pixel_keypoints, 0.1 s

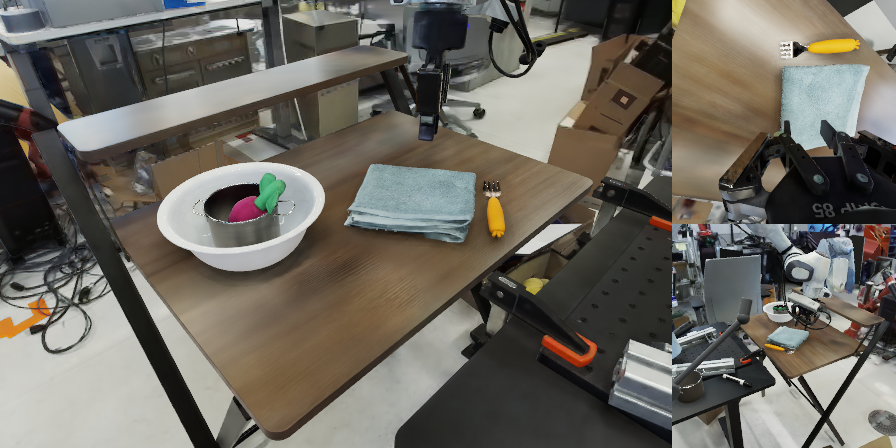R 141 -142 663, -2 92 39, -32 37 -87, 46. Camera 368, -3 -81 -58

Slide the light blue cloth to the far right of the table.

R596288555590397548585412559
